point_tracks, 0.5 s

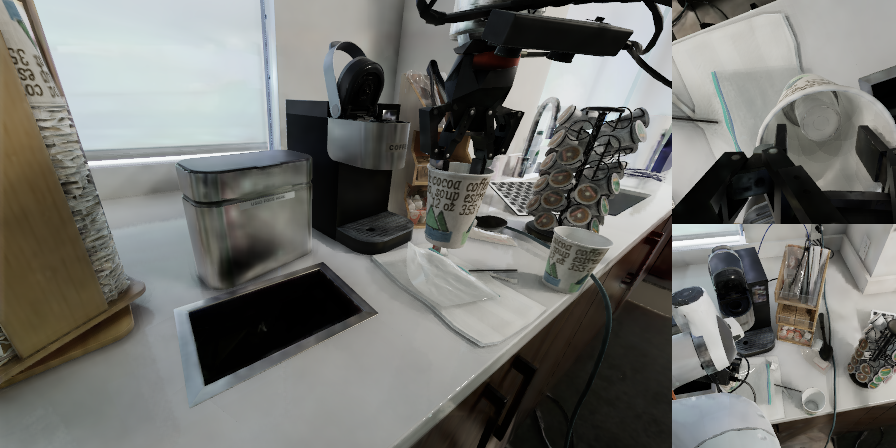R 174 -64 386, -3 91 41, -98 6 -21, 54. Camera 329, 4 -91 -42
0: (478.1, 85.4, 0.337)
1: (479.8, 178.8, 0.394)
2: (434.3, 180.2, 0.379)

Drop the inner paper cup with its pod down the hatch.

0: (413.8, 93.0, 0.340)
1: (423.3, 184.2, 0.400)
2: (377.0, 186.4, 0.380)
